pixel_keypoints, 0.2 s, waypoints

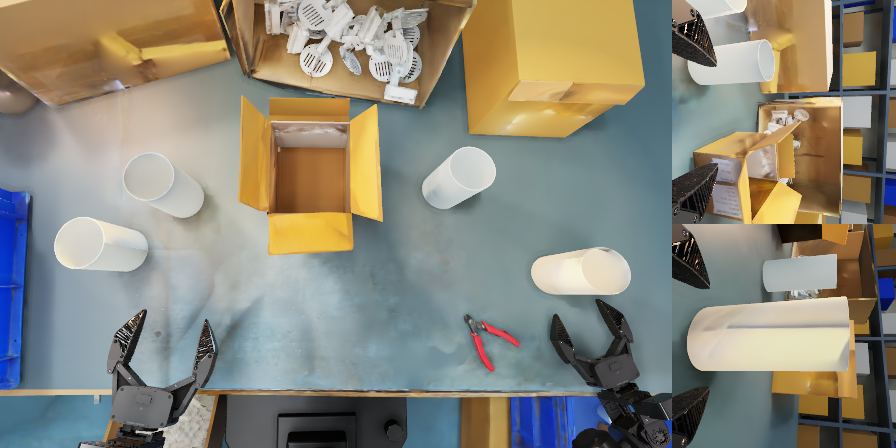R 497 166 834, -31 -91 28, 95 -30 9, 92. L -249 135 628, 15 -91 38, 99 16 0, 92. Camera 871, 5 -16 -99

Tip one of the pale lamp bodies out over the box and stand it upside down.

R761686506709614506757589506
